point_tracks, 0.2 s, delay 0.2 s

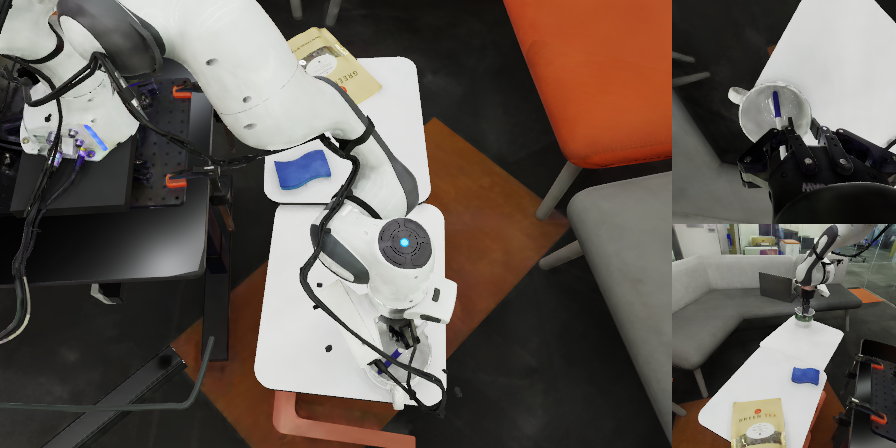R 94 181 1042, 1 46 89, -46 -78 42, 35. Camera 1098, 0 -46 -89
0: (394.0, 302.6, 0.936)
1: (396.9, 339.3, 1.031)
2: (381.4, 313.0, 1.054)

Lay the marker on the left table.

0: (388.3, 313.1, 0.884)
1: (400.5, 339.5, 0.986)
2: (384.8, 317.3, 1.003)
